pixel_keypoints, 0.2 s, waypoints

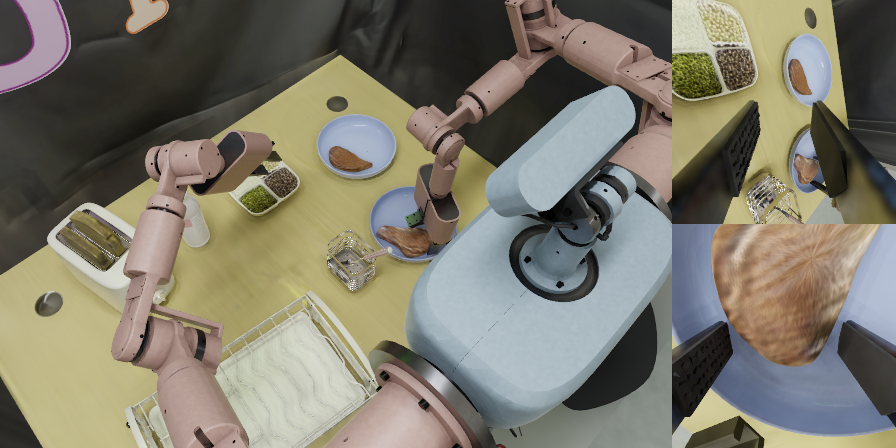R 216 28 1282, 1 53 85, -25 -82 51, 76. L -144 -130 1150, 41 -11 91, 70 -60 -39, 36. Camera 1131, 0 -53 -85

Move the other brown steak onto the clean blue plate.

R599471489597537491585490489 L402410501443396501425424502
